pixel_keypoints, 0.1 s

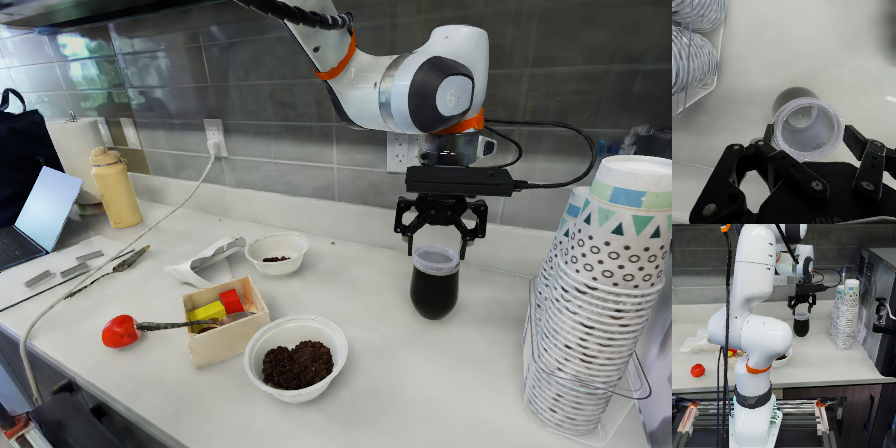R 175 55 580, 3 91 40, -98 -6 20, 79. Camera 425, -4 -91 -41

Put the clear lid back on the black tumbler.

R605459512631557511570550514
